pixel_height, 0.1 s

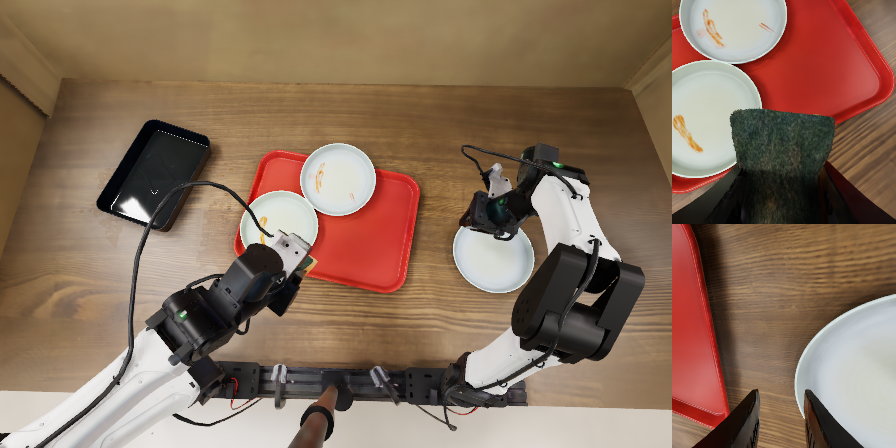R 282 789 275, -34 94 7, 92 34 -20, 26. L -87 691 155, 39 77 50, 80 -1 -60, 40. Camera 874, -1 94 33, 100 1 0

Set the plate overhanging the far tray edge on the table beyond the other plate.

R454208094505496497501 L293268183500500500460
